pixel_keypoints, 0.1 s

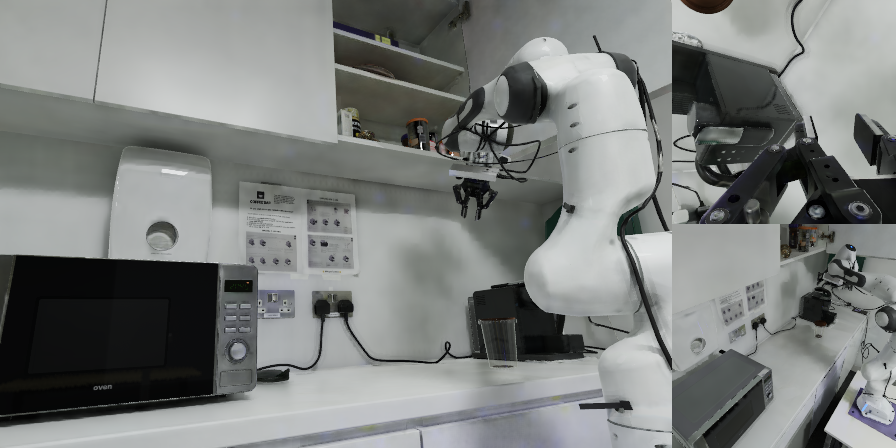R 425 -26 1249, -2 93 36, -83 -22 52, 35. Camera 119, -4 -97 26

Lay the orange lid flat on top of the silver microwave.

R647485493655544463640542468
